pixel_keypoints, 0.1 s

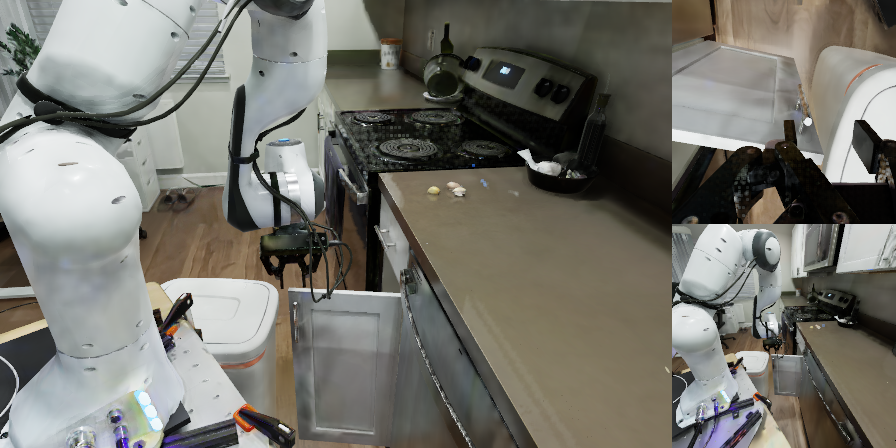R -100 137 996, -1 86 51, -99 5 -10, 45. Camera 445, 0 -88 -47

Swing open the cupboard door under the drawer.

done
